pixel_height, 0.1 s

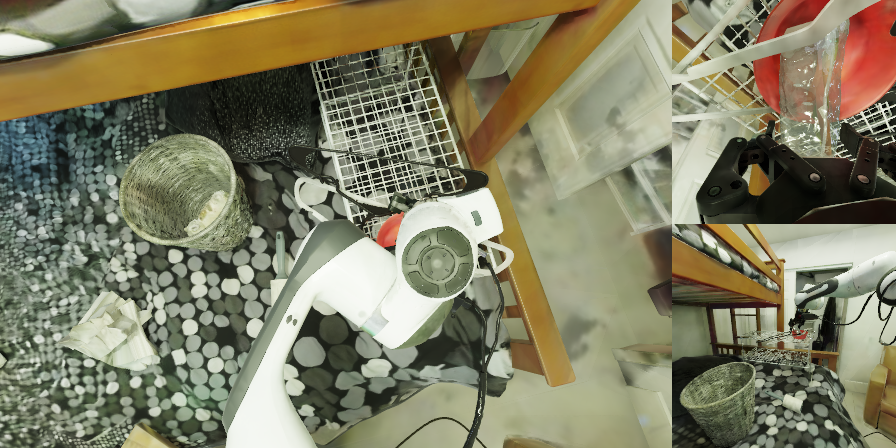R 177 658 199, 22 88 42, -89 2 45, 79. Camera 1070, 1 97 26, 100 -1 0

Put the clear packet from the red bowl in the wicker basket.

R431209413501500499499
